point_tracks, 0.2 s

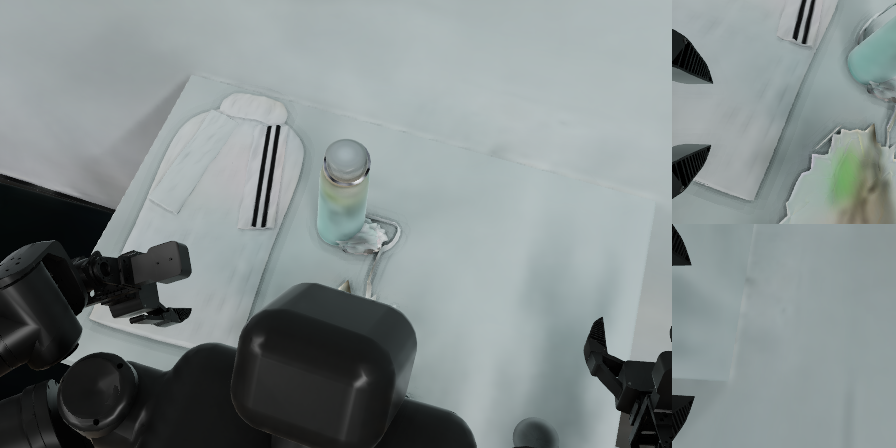R 411 128 1153, 7 -69 72, 100 5 -6, 94. L -242 108 1291, 40 16 90, 20 94 -26, 51. Camera 2011, 0 -52 -86
0: (651.2, 389.6, 1.067)
1: (592.0, 314.7, 1.156)
2: (676.4, 319.2, 1.150)
10: (131.3, 286.4, 1.182)
11: (183.0, 316.2, 1.282)
12: (175.9, 271.8, 1.300)

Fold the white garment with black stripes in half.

10: (127.3, 291.1, 1.188)
11: (176.1, 323.7, 1.287)
12: (172.4, 279.4, 1.306)
